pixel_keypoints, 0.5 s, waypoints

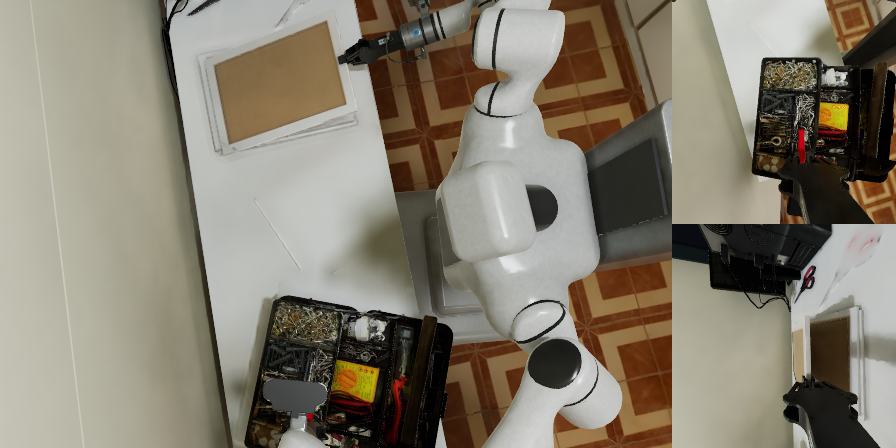R 16 -357 1235, -92 26 29, 32 7 94, 8. L -58 375 1060, 0 16 99, 100 9 -1, 20. Camera 1301, 0 -15 -99

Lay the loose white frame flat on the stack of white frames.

R554217499500243500503248494 L466818500481799500458796500
